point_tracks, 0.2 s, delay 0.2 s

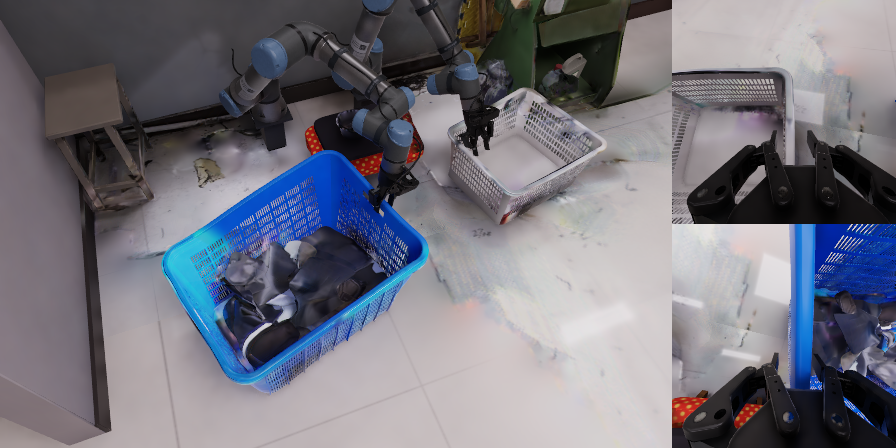R 158 -59 1620, -9 69 72, -81 36 -45, 54. L 543 -274 1816, 31 84 45, -85 46 -26, 49. Camera 1650, -1 -57 -82
0: (389.6, 179.0, 1.534)
1: (391.9, 202.4, 1.637)
2: (374.8, 210.1, 1.604)
10: (475.3, 120.6, 1.762)
11: (474.1, 154.4, 1.807)
12: (488.3, 146.7, 1.825)

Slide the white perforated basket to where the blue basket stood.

0: (389.1, 180.5, 1.539)
1: (391.2, 203.8, 1.642)
2: (374.4, 211.3, 1.609)
10: (475.4, 120.6, 1.762)
11: (474.1, 154.4, 1.806)
12: (488.4, 146.7, 1.825)
